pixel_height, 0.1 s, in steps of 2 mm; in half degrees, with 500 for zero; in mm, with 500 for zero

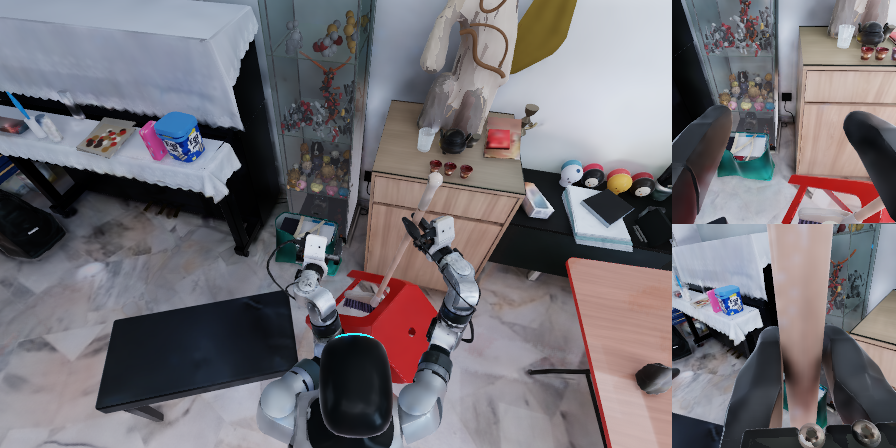R 183 632 531, -47 1 88, 88 4 47, 18. L -36 703 530, 19 19 96, 98 0 -20, 68. Camera 1797, 0 77 64, 100 0 0

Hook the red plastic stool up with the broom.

R415216595508500502482 L323239547501501500501
